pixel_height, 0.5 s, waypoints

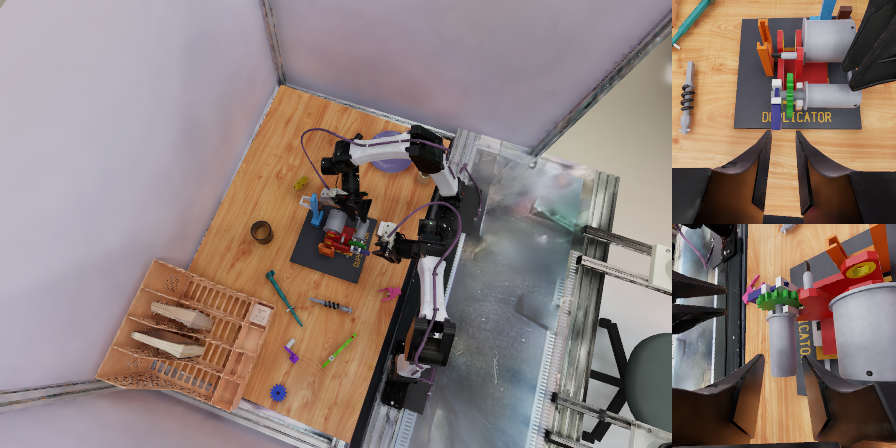R 71 1225 404, 2 42 -91, -74 61 27, 41. L 126 1200 299, -84 48 25, 31 3 95, 21. Camera 1349, 0 95 30, 100 0 0

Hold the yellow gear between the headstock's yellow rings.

R358218128499501497499 L376248149500500500498
